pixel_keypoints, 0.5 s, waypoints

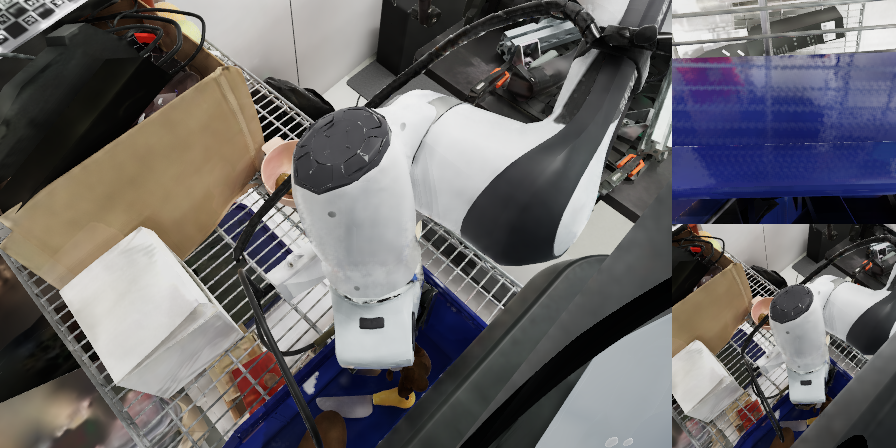R 78 164 528, 22 63 75, 74 -60 29, 31. Camera 611, 0 -45 -89

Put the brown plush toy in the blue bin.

R549634503554704515565688497
